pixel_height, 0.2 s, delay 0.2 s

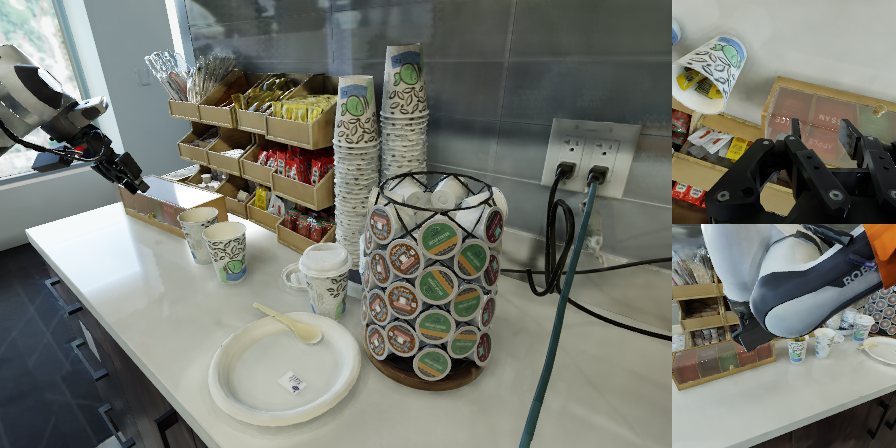R -478 294 868, 41 87 28, -83 23 51, 44. Camera 453, -2 42 91, 100 4 0

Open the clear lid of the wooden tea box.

R128194132515498481501
